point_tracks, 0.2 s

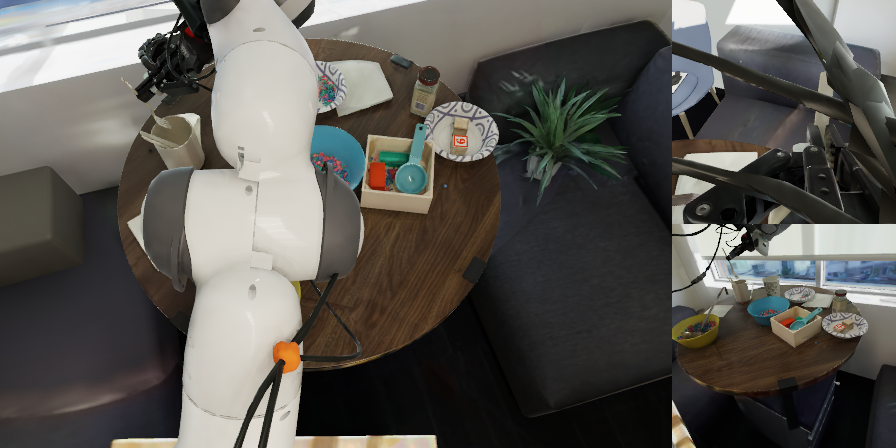R -318 -218 827, -78 61 17, -52 -77 36, 9. Camera 861, 0 -45 -89
0: (197.0, 44.2, 0.807)
1: (147.6, 98.4, 0.822)
2: (141.0, 86.7, 0.832)

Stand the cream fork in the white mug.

0: (211.6, 59.3, 0.852)
1: (163.7, 108.5, 0.870)
2: (159.6, 100.8, 0.878)
